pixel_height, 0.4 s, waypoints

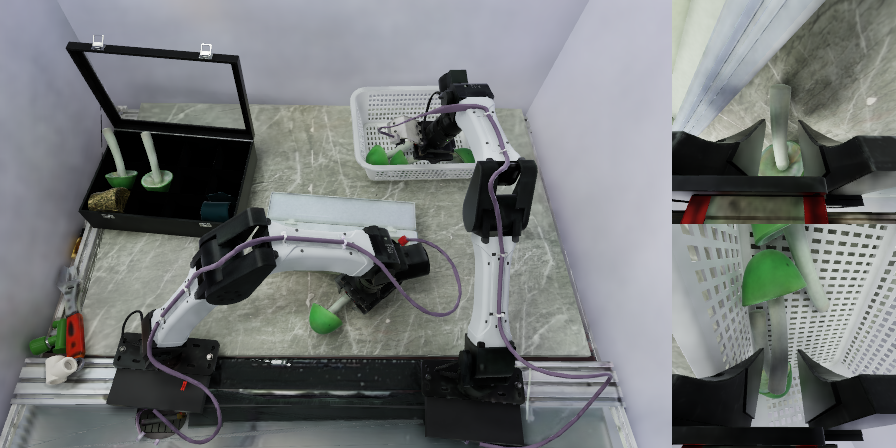R 256 862 700, -28 93 21, -11 -25 96, 42. L 55 910 343, -4 97 23, 65 20 -73, 41. Camera 939, 2 87 50, 100 -2 0

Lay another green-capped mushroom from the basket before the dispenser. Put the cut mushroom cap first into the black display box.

R431152078501500500501 L351296029500500500501
